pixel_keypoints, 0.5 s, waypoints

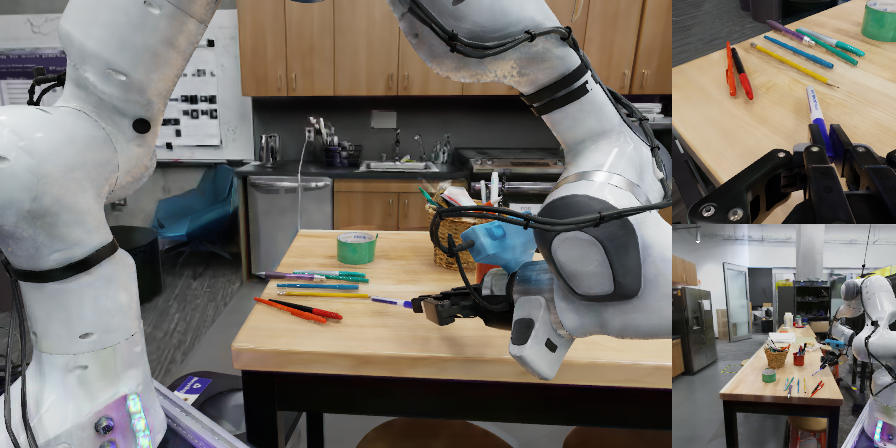R 127 116 663, -63 16 76, 75 -14 65, 9. Camera 337, -1 -96 -27

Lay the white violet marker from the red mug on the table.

R662638512584636516593630507
